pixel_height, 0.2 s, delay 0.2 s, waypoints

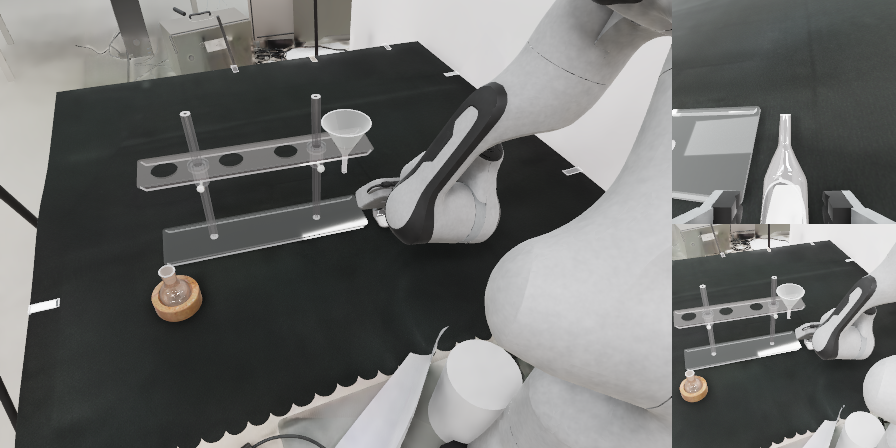R 128 607 668, -37 83 41, 90 22 37, 46. Camera 657, 2 71 71, 100 -3 0

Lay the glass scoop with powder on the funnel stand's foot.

R384210024502502499501
